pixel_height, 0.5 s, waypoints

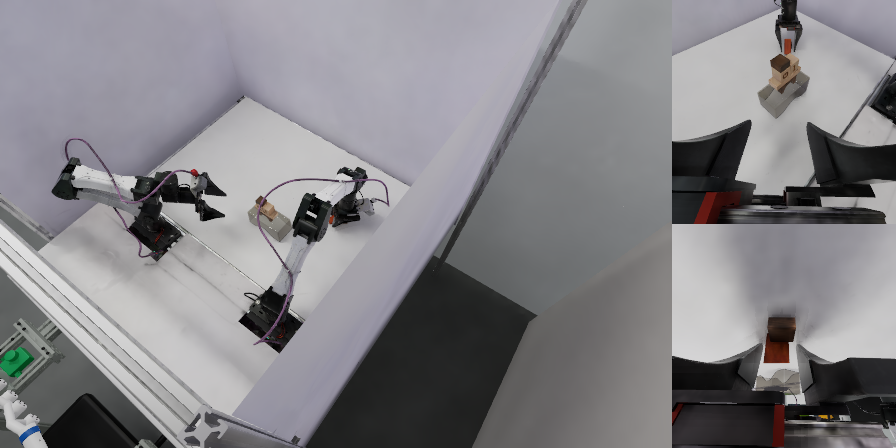R -6 1285 811, -10 99 -3, 15 -2 -99, 54. L -412 1144 788, 96 26 10, 11 -1 -99, 90. Camera 1301, 0 85 52, 100 0 0

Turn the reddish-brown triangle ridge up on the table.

R335219016500500500480 L223204157500500500501
